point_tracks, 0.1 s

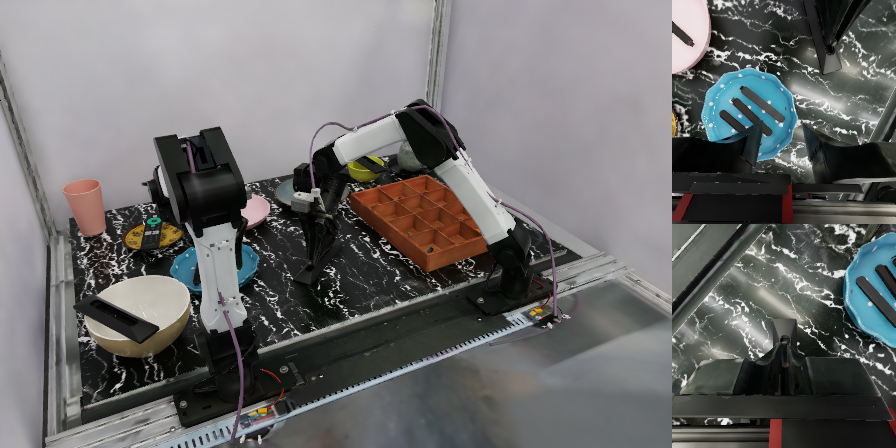R -54 77 1182, -33 88 -34, -91 -21 36, 10. L -228 68 1111, 49 34 80, 74 33 -59, 62. Camera 705, 0 -86 -51
0: (329.9, 211.6, 1.222)
1: (318.0, 259.1, 1.177)
2: (306.4, 256.1, 1.187)
10: (189.3, 237.9, 1.015)
11: (241.5, 263.1, 1.087)
12: (217.9, 249.3, 1.135)

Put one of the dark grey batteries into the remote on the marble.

0: (330.0, 211.6, 1.222)
1: (320.2, 259.7, 1.175)
2: (304.5, 255.6, 1.189)
10: (189.3, 237.9, 1.015)
11: (241.5, 263.1, 1.087)
12: (217.8, 249.2, 1.135)
